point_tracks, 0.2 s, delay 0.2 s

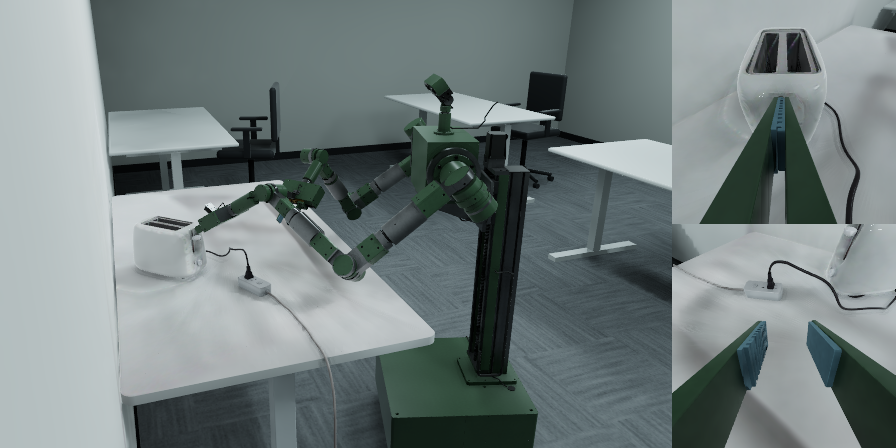R -174 -14 2019, -44 81 -40, -82 -19 53, 37. L -433 15 1877, -77 37 52, 44 -29 85, 0. Base. Head 0 38. Camera 826, 0 -94 -34
0: (301.4, 192.3, 2.067)
1: (291.6, 221.4, 2.004)
2: (278.6, 218.3, 2.034)
10: (225.0, 214.3, 1.814)
11: (201.7, 227.8, 1.886)
12: (197.7, 229.7, 1.869)
base: (0.000, 0.000, 0.000)
head: (0.000, 0.662)

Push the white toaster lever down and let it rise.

0: (301.4, 192.3, 2.067)
1: (291.5, 221.4, 2.004)
2: (278.7, 218.3, 2.034)
10: (224.7, 227.8, 1.831)
11: (201.6, 240.3, 1.903)
12: (197.7, 242.4, 1.886)
